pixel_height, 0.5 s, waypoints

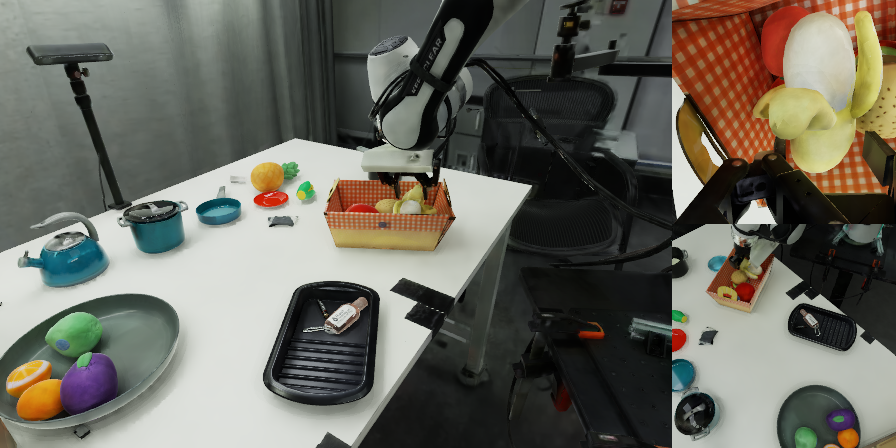R 163 378 818, 23 93 28, -92 11 39, 61. Camera 472, -1 48 88, 100 3 0

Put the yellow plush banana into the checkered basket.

R410162178500500500501
